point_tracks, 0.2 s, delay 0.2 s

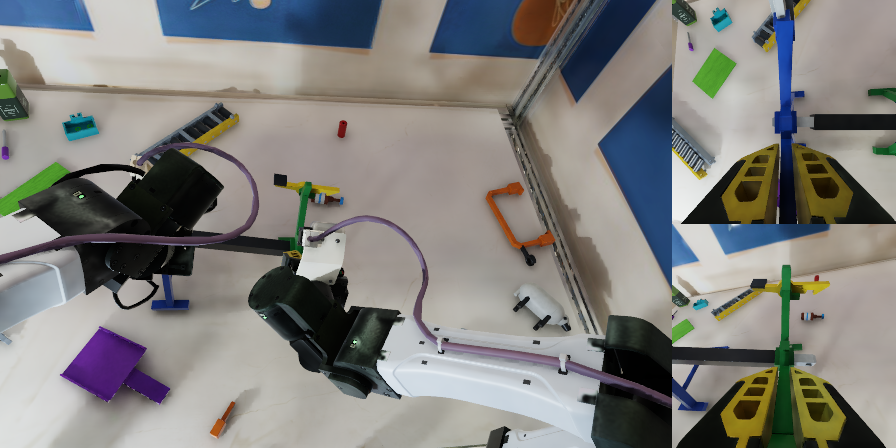R -51 51 652, -20 -48 85, 95 11 28, 10. L -243 28 598, -28 2 96, 95 10 28, 10. Camera 699, 12 -53 -84
0: (314.0, 311.5, 0.550)
1: (291.6, 257.7, 0.648)
2: (311.3, 259.4, 0.656)
10: (145.8, 246.8, 0.483)
11: (169.0, 245.3, 0.602)
12: (145.4, 243.4, 0.594)

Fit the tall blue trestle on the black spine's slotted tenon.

0: (314.0, 311.5, 0.550)
1: (295.0, 257.9, 0.649)
2: (308.1, 259.1, 0.655)
10: (158.5, 247.7, 0.484)
11: (178.3, 247.2, 0.602)
12: (162.8, 245.9, 0.597)
